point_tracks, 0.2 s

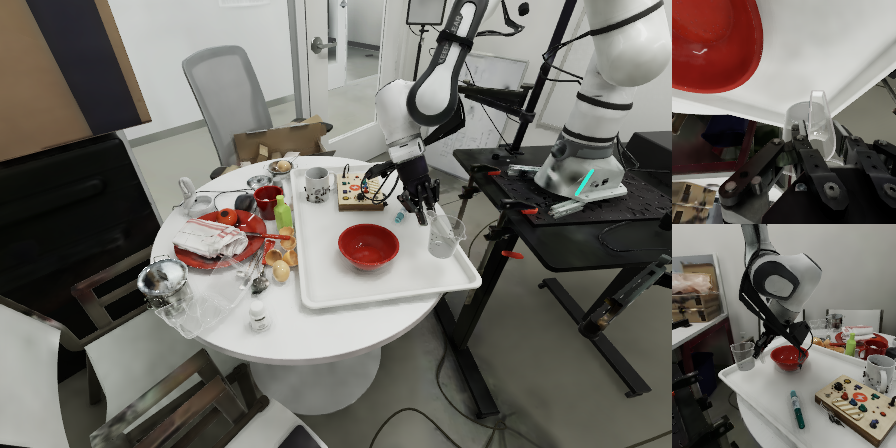R 237 -12 823, 33 93 18, 82 -38 43, 25. Camera 636, 0 -78 -63
0: (414.5, 175.0, 0.802)
1: (421.8, 222.6, 0.813)
2: (433.9, 216.1, 0.833)

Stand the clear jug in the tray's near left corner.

0: (411.6, 187.0, 0.814)
1: (422.8, 232.0, 0.827)
2: (428.0, 229.1, 0.836)
